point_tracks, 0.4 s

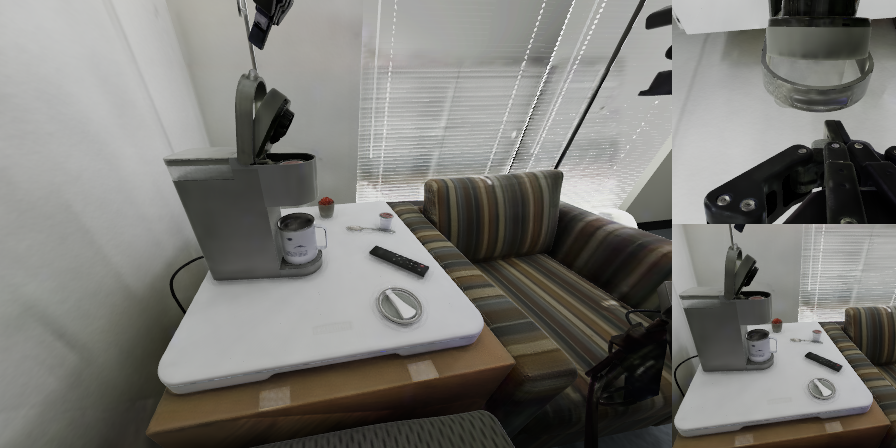R -121 -290 330, -55 73 42, 4 52 -85, 0. Camera 375, -2 -86 -50
0: (294.0, -61.6, 0.280)
1: (260.0, 39.2, 0.338)
2: (256.5, 36.2, 0.321)

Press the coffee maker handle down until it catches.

0: (257.3, -50.8, 0.288)
1: (230.7, 46.1, 0.346)
2: (225.6, 43.3, 0.329)
